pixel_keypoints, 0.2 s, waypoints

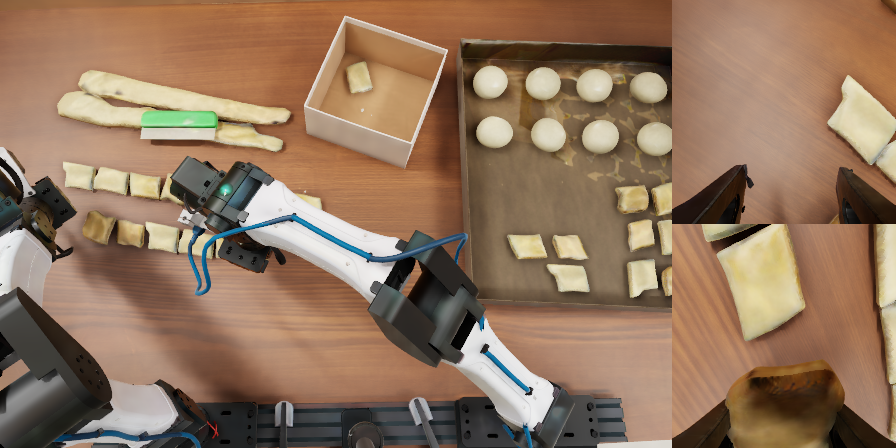R -120 33 888, -4 26 96, 39 -89 26, 43. L -464 -32 888, -36 -25 90, 80 -57 17, 45. Camera 919, -1 -29 -96

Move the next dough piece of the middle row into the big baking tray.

R425504499425560499441510498 L196497500224451500186488500
